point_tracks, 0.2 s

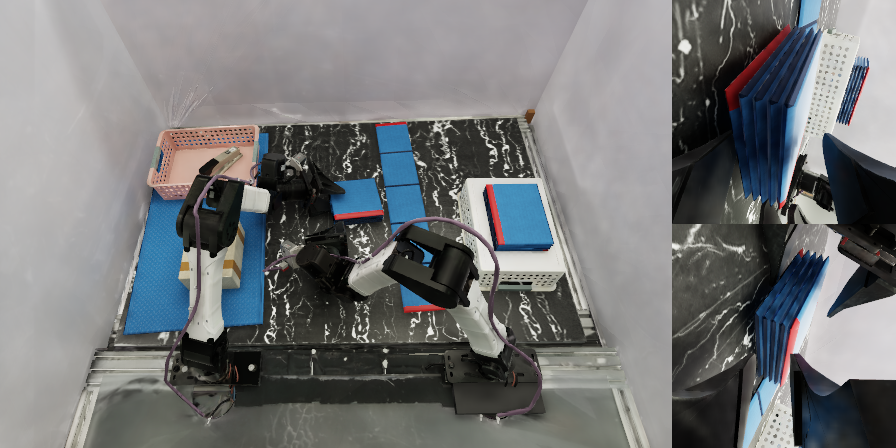R 6 16 1053, -11 -59 80, -8 -80 -60, 28. L -1 -72 1118, 88 -9 46, 32 -60 -74, 66. Camera 960, -5 -52 -85
0: (343.9, 261.4, 0.957)
1: (339.0, 237.6, 1.067)
2: (337.5, 223.0, 1.039)
10: (294.5, 200.6, 1.063)
11: (340.6, 187.2, 1.086)
12: (330.6, 207.5, 1.149)

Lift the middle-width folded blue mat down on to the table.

0: (343.9, 261.4, 0.957)
1: (339.0, 237.7, 1.067)
2: (337.5, 223.0, 1.039)
10: (294.3, 200.4, 1.063)
11: (340.4, 186.7, 1.085)
12: (330.6, 207.3, 1.149)
